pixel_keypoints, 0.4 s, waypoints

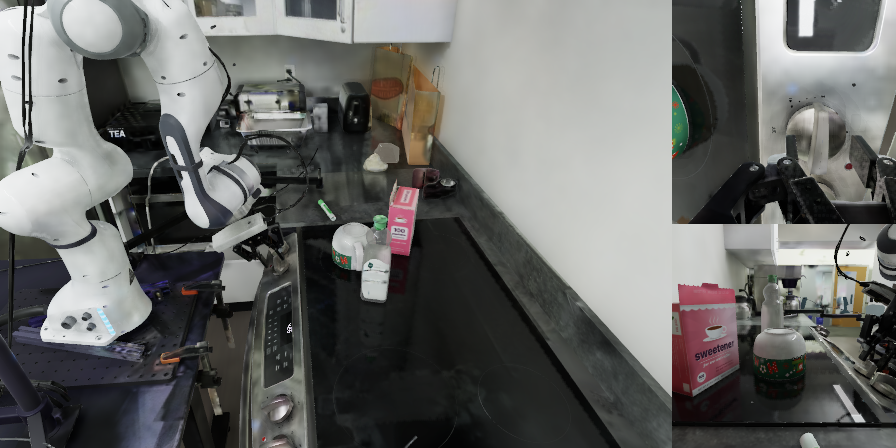R -169 96 1088, 45 72 53, -89 43 17, 45. Camera 686, 0 -84 -54

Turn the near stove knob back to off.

R412505499444548499432557496
